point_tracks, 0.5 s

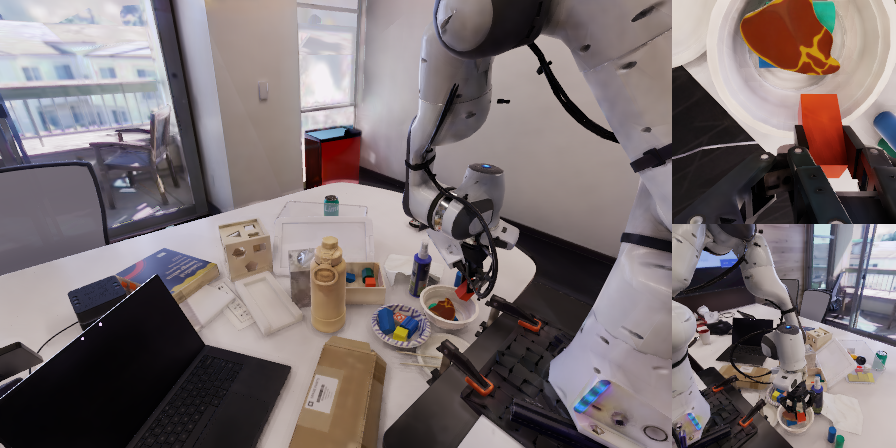R 352 162 875, 11 82 56, -14 -55 82, 29. Camera 667, 1 -88 -48
0: (473.4, 250.0, 0.808)
1: (472.2, 291.3, 0.855)
2: (463.4, 278.4, 0.896)

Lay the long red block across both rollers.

0: (479.3, 240.9, 0.824)
1: (469.1, 280.2, 0.876)
2: (465.1, 275.5, 0.893)
